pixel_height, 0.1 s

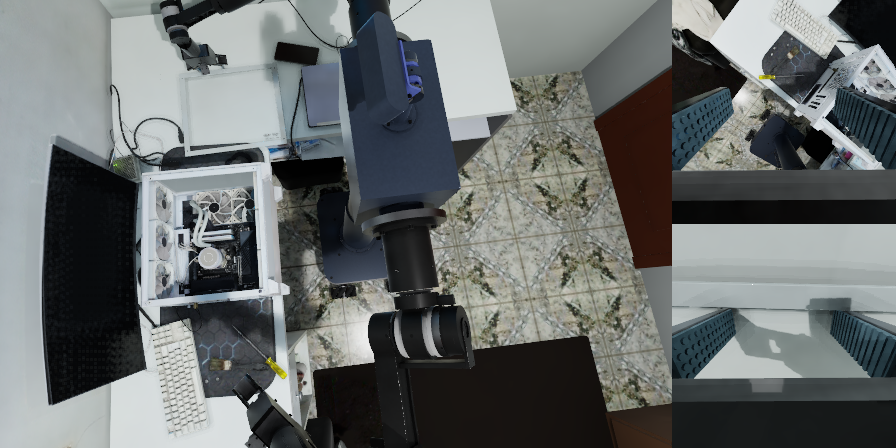R -493 1263 902, -6 93 36, -99 0 -17, 83. L -130 730 -190, -30 95 -2, -69 -21 69, 84. Camera 1271, 0 98 21, 100 0 0

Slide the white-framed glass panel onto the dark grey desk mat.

R212069006500501500502 L267403541500500500500
